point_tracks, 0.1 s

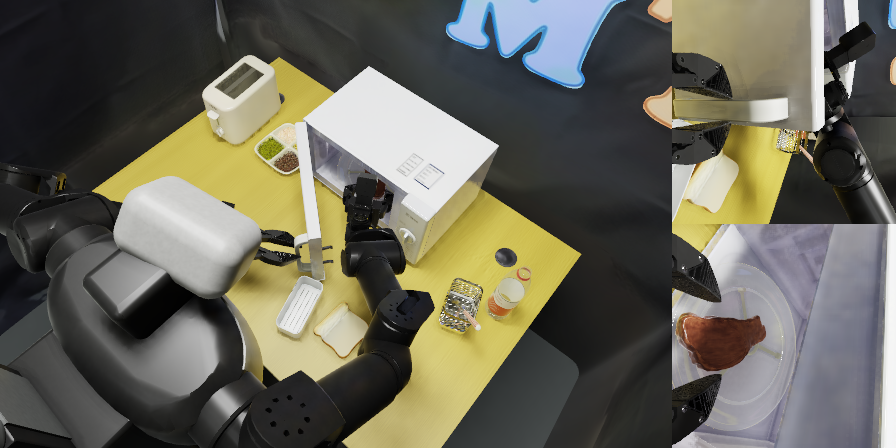R 97 -99 1336, 19 -49 85, 98 18 -11, 77. L -95 66 1167, 94 20 27, -4 87 -50, 23. Camera 1194, -1 -50 -86
0: (365.1, 208.6, 1.234)
1: (354.0, 185.2, 1.341)
2: (388.6, 191.4, 1.330)
10: (247.4, 242.2, 1.135)
11: (296.0, 259.7, 1.157)
12: (297.4, 243.5, 1.178)

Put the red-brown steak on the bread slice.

0: (365.8, 207.5, 1.238)
1: (355.1, 184.1, 1.345)
2: (389.8, 190.7, 1.334)
10: (247.5, 242.1, 1.135)
11: (296.4, 255.3, 1.162)
12: (297.1, 247.8, 1.172)
